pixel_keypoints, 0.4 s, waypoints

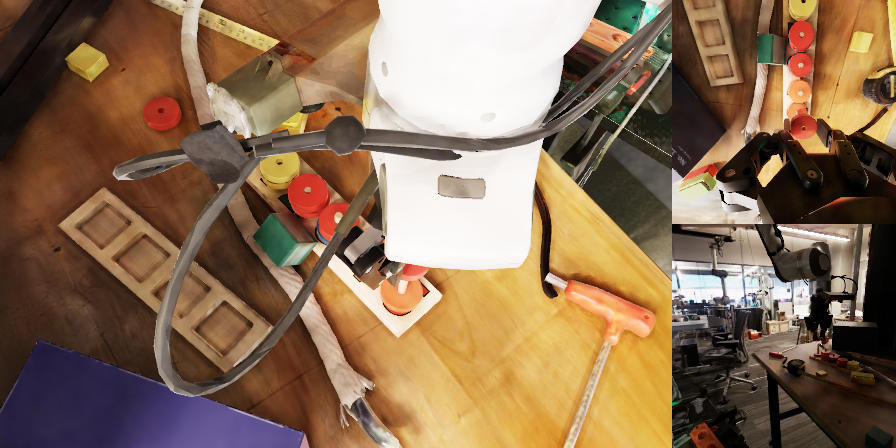R 54 21 486, -3 44 90, 75 -59 31, 36. Camera 537, 1 -45 -89

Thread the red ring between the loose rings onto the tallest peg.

R589437540560566541578542518
